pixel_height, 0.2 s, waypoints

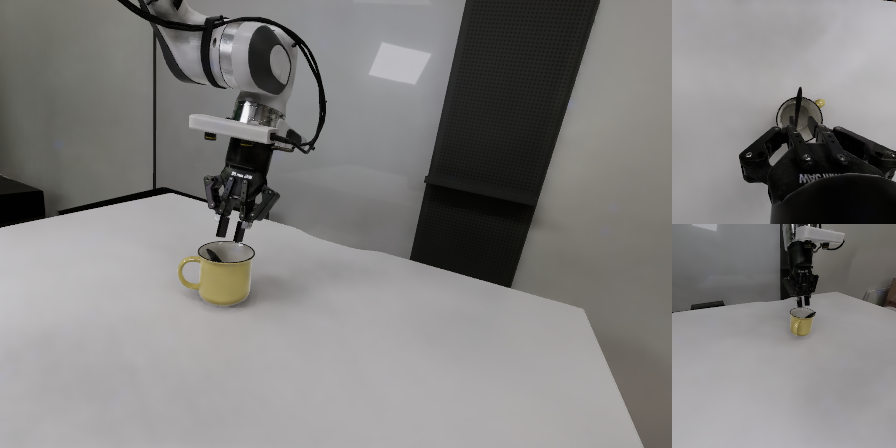R -149 240 620, -11 94 -32, -96 -1 30, 30. Camera 360, 4 30 95, 99 -14 0

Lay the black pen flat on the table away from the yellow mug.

R223261074503496499499
